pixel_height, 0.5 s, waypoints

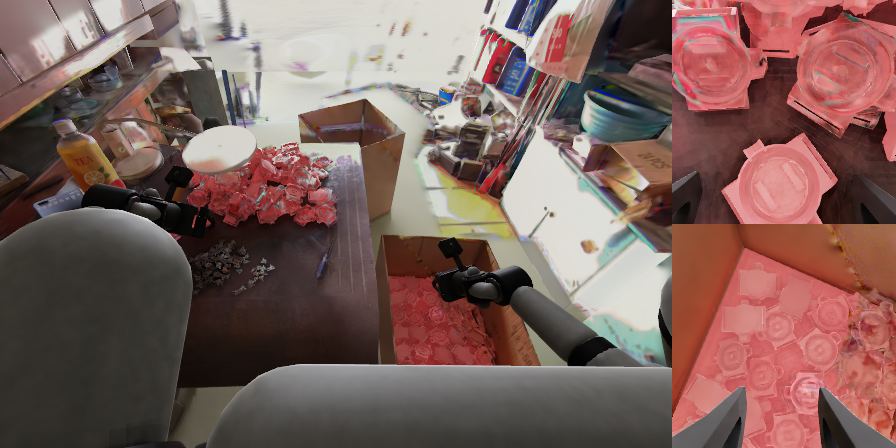R 285 682 442, -19 82 54, 94 0 34, 37. L -334 521 509, 15 78 61, 97 0 -24, 82. Base. Camera 928, 1 72 69, 100 -1 0

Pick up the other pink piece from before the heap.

R442283246500500500501 L198222400500500500447 B500500500
